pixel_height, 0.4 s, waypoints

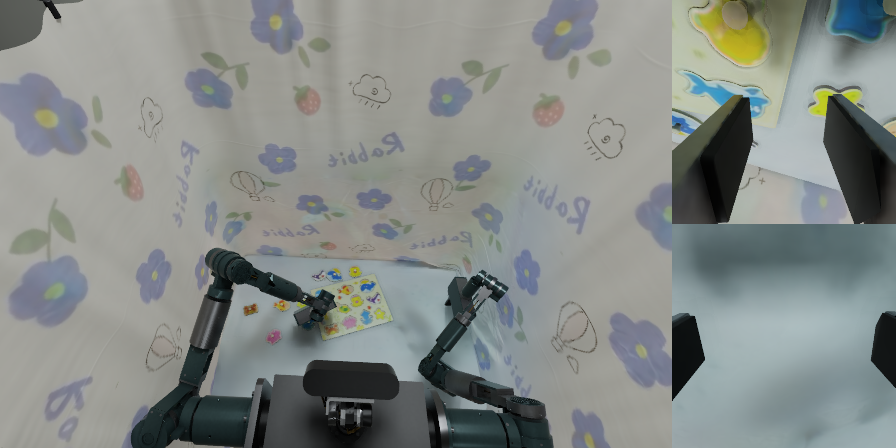R 449 1174 474, -6 100 -4, -4 -4 -100, 80. L -87 1188 514, -10 86 50, -90 14 -42, 34. Camera 1251, 0 79 62, 100 0 0

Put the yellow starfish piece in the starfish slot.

R450314079500500500500 L305299062497546512501
